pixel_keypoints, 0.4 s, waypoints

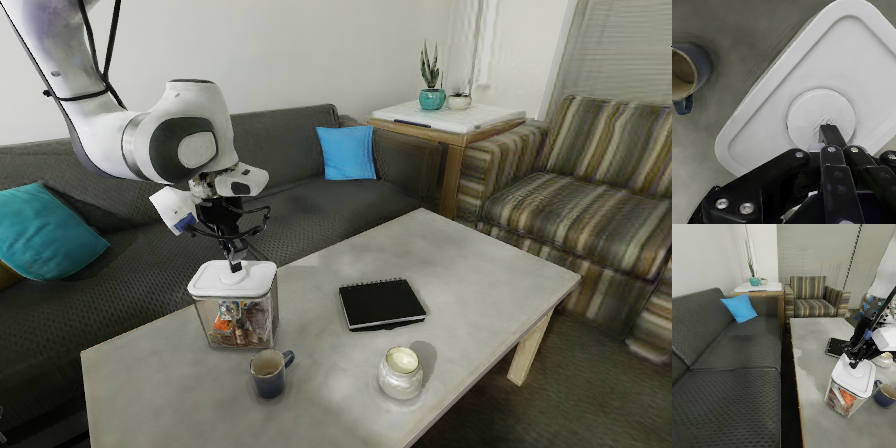R -203 84 671, 3 87 50, -59 -39 71, 0. Camera 572, -2 -88 -48

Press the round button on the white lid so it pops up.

R379432435398533410385511463
